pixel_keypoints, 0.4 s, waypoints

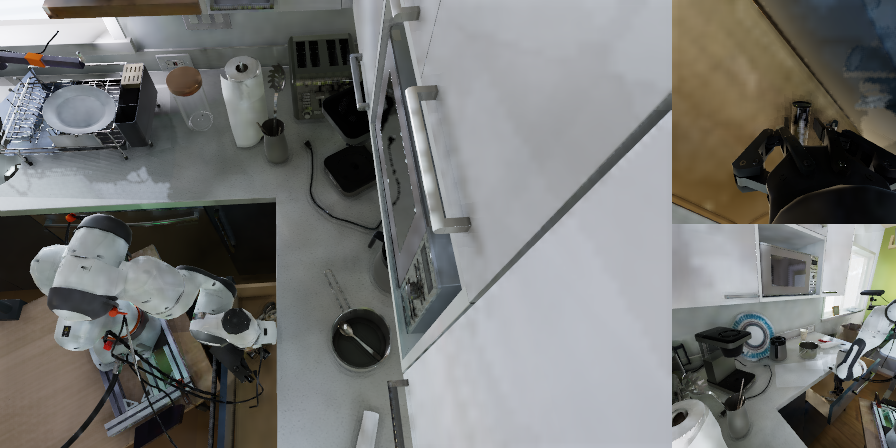R -262 406 1423, -1 46 89, -76 -58 29, 47. Camera 1315, 1 -46 -89

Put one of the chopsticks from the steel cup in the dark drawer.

R410664447425689450408665453
